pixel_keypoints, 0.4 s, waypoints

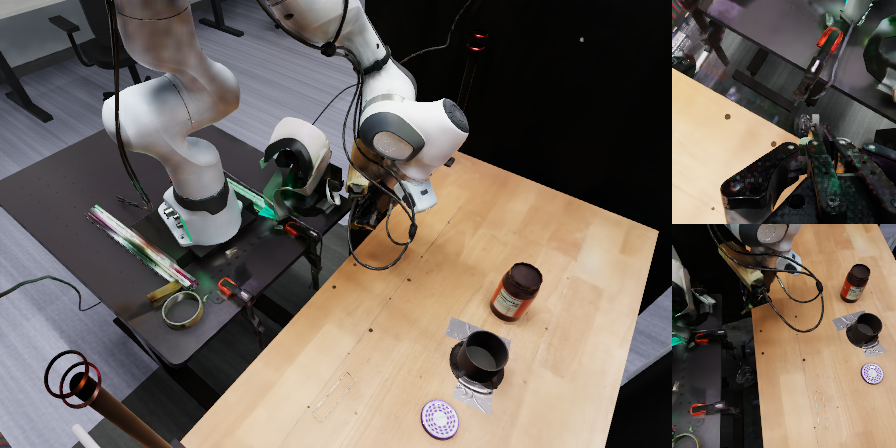R 44 -2 904, -46 52 72, 14 -75 64, 7. Camera 762, 0 -68 -74

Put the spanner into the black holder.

R597504358576567375574555372
